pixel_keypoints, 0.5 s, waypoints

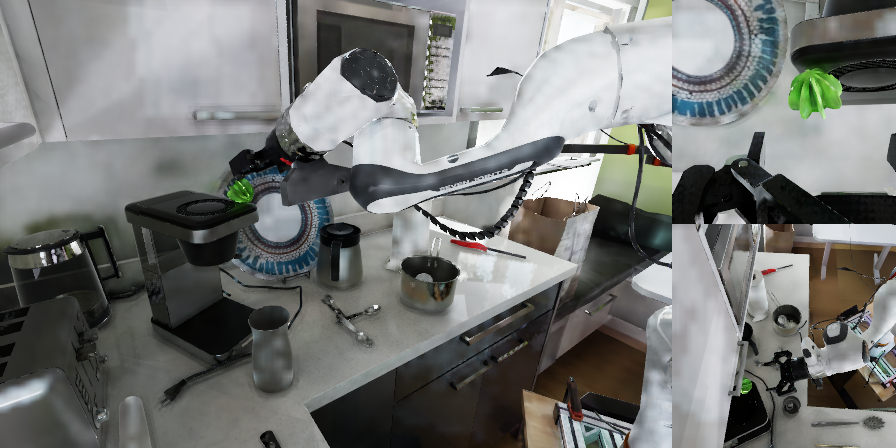R -153 -102 648, -57 21 79, -75 25 -61, 88. Camera 562, 1 -93 -36

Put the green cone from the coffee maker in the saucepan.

R447387497441417494395427497
